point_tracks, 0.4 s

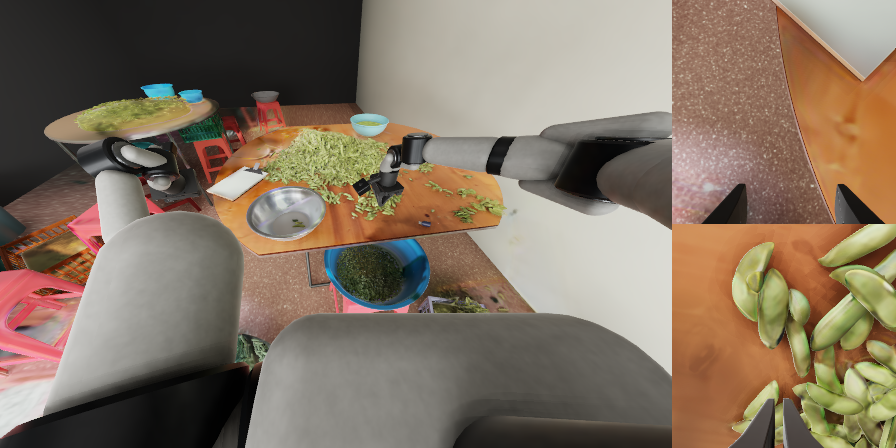R 157 -72 652, -1 68 73, -36 -68 63, 3. L -430 -93 561, -21 10 97, 94 -25 23, 37. Base. Camera 468, 0 -70 -72
0: (388.7, 172.7, 0.564)
1: (383.0, 205.3, 0.644)
2: (379.5, 201.2, 0.659)
10: (165.0, 179.5, 0.444)
11: (202.5, 191.0, 0.568)
12: (181.2, 194.9, 0.554)
base: (0.000, 0.000, 0.000)

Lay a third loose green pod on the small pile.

0: (387.2, 183.4, 0.587)
1: (383.2, 215.2, 0.662)
2: (377.7, 208.4, 0.687)
10: (165.0, 179.7, 0.445)
11: (202.6, 191.0, 0.568)
12: (181.2, 195.0, 0.555)
